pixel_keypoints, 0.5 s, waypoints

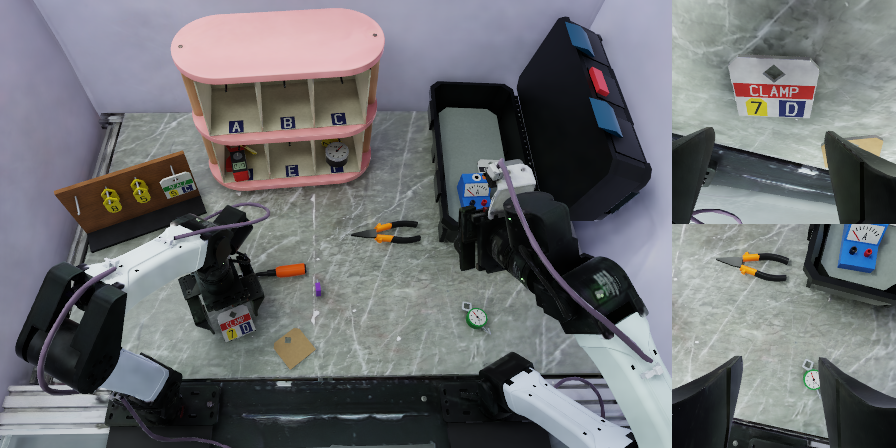R 224 21 786, -19 -38 91, 98 -18 13, 54. L -203 182 957, -3 54 84, 91 -34 25, 80. Camera 961, 2 -52 -85

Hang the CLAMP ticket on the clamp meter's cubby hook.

R676571500615527500660513501 L391606525426626523377656525
